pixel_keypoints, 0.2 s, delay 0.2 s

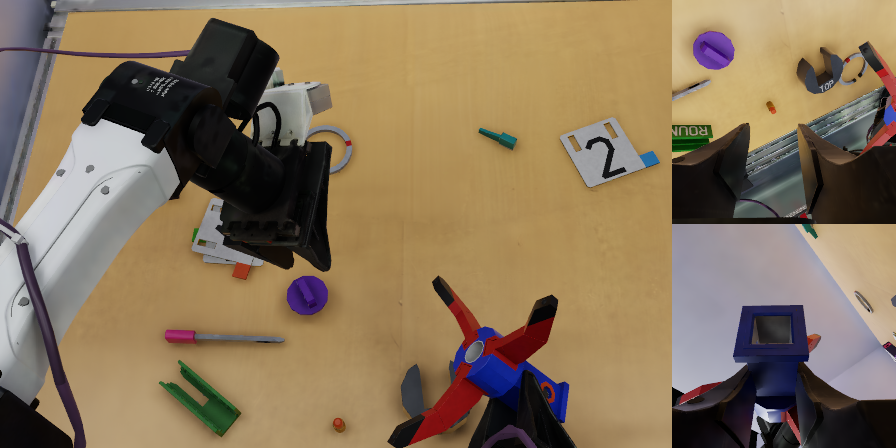R 169 154 705, 29 -73 62, -57 39 72, 31. L -31 27 745, 50 33 80, 84 1 -54, 42. Camera 854, -10 -43 -90

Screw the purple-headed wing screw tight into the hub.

R662898497698744505668756490 L428467548486520582427559536
